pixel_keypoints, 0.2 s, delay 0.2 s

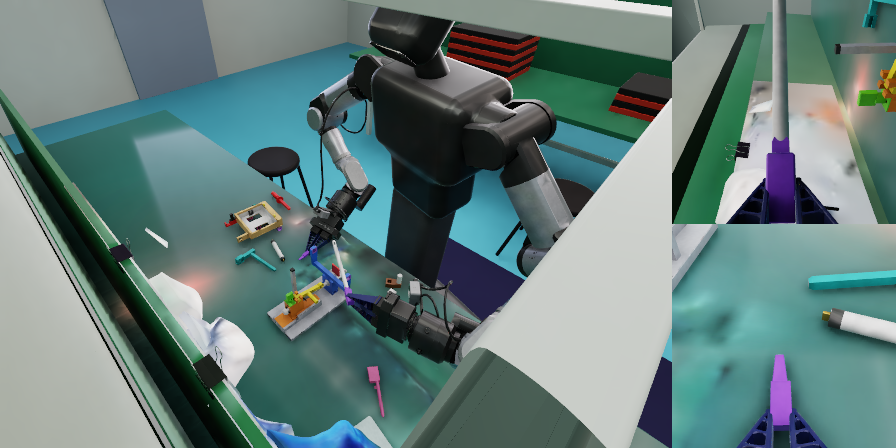R -92 92 1211, -58 78 -25, -77 -42 48, 11. L 34 170 825, -83 -37 42, 0 76 65, 16. Camera 871, 0 -76 -65

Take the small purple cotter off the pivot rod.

R494499500478545497470536502 L562648500515615494515606506
